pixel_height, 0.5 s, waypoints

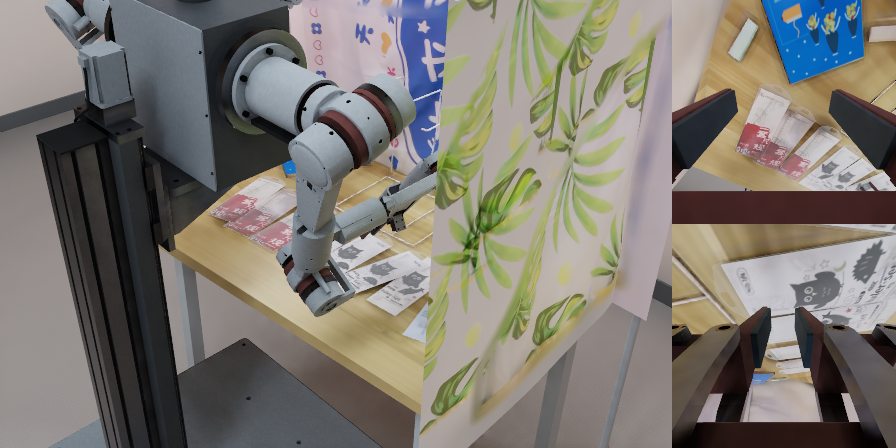R 74 1047 1563, -38 82 43, -81 -6 -59, 22. L -144 927 1921, 1 100 -2, 99 -1 -13, 78. Camera 1104, 0 55 84, 100 0 0

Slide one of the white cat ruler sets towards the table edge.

R367231049500500500501 L280112178
